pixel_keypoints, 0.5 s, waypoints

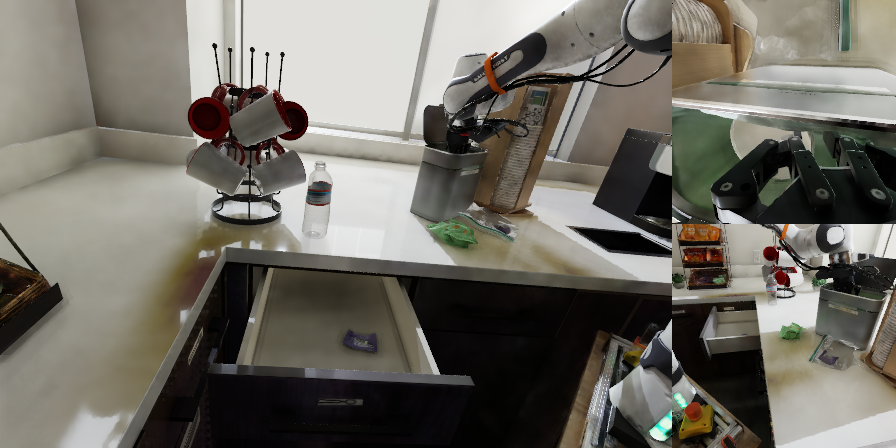R 370 -163 1053, 5 80 60, -75 43 -51, 31. Camera 369, 12 -91 -41

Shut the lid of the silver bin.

R643261396623325407617325405
